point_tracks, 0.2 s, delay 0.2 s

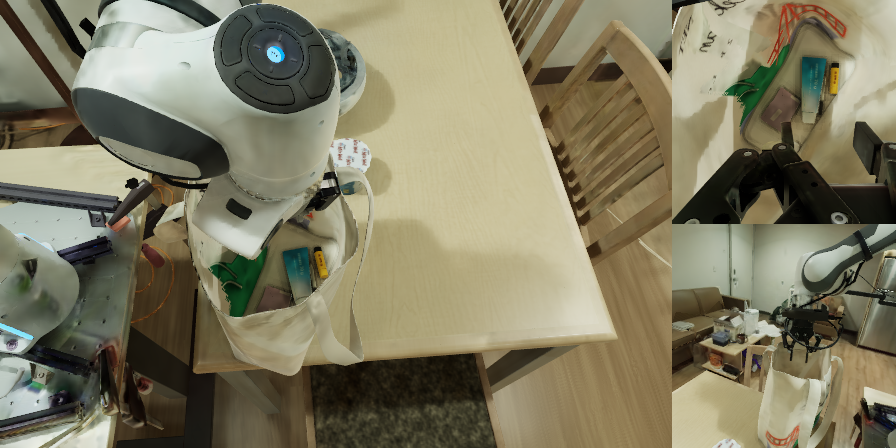R -75 -8 606, -11 25 96, 96 -22 17, 50. Camera 852, -1 -47 -88
0: (276.9, 186.1, 0.491)
1: (250.1, 223.5, 0.600)
2: (303.9, 211.4, 0.612)

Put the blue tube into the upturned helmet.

0: (281.2, 217.6, 0.553)
1: (256.7, 239.7, 0.665)
2: (305.7, 232.1, 0.675)
